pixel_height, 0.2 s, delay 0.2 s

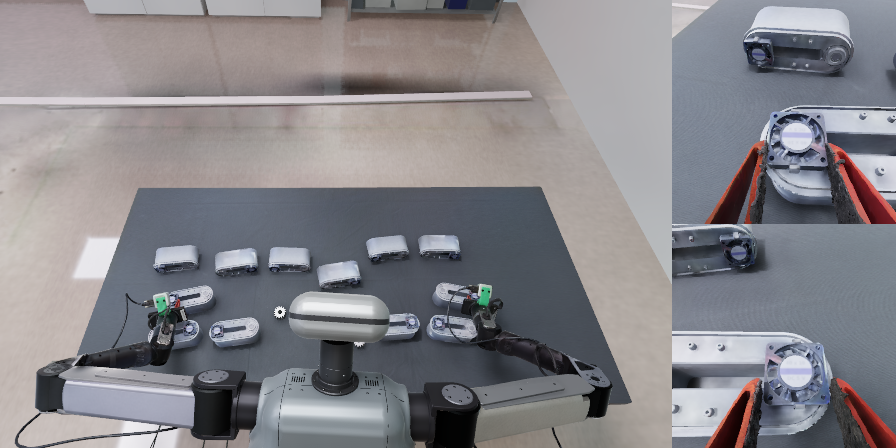R 507 1224 529, 20 62 76, 98 -5 -21, 38. L -522 1225 505, -22 52 83, 97 3 24, 39. Camera 1303, 2 82 57, 100 -2 0

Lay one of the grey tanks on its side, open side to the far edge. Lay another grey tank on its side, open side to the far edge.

R480296106493514516462 L167302100485476483461
